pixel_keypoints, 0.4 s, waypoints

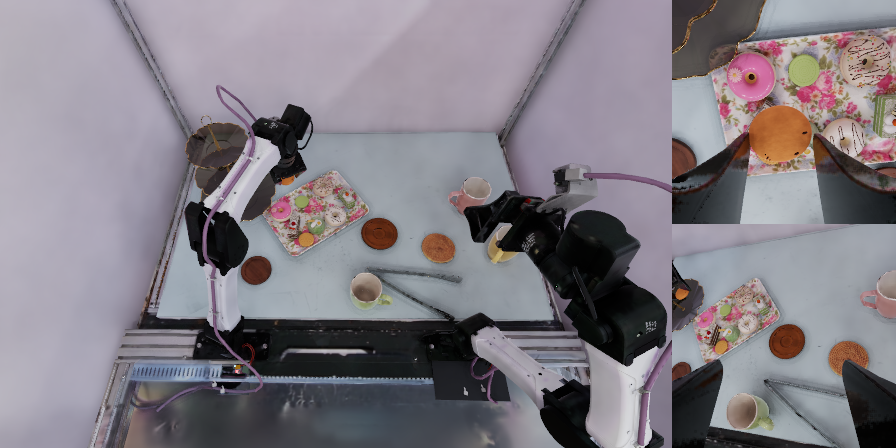R 281 -22 613, -19 -68 71, 95 5 30, 84. L -140 -135 959, -22 4 98, 88 -42 22, 43. Camera 951, -2 -51 -86

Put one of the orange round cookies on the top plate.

R695557500 L380383356400387373378394378
